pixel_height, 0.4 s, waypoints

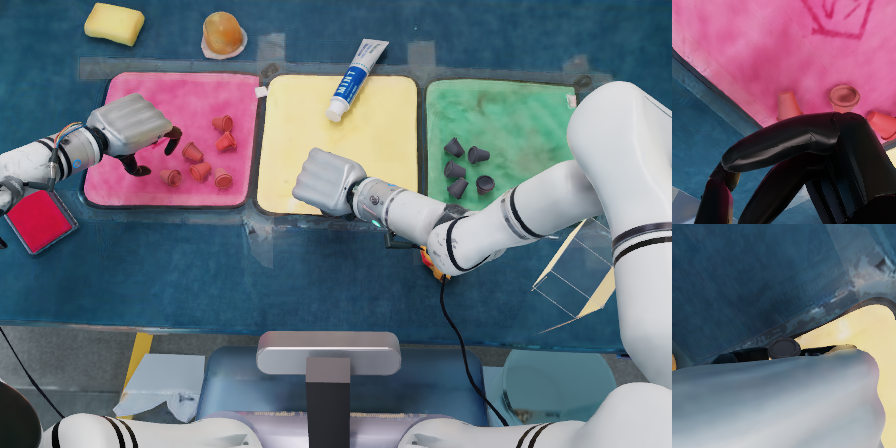R -22 814 395, 0 100 0, -86 0 51, 28, tips -9 95 123, -22 119 148, -26 80 93, -40 82 78, -56 82 70. L -303 799 472, 16 98 -14, 66 0 75, 36, tips 12 94 125, 31 124 145, 28 79 83, 42 83 73, 66 79 80. Camera 874, -2 91 41, 100 2 0

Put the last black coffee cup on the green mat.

R346203063500505499485t500500501i500500500 L110166098501501500564t504480517i498531500
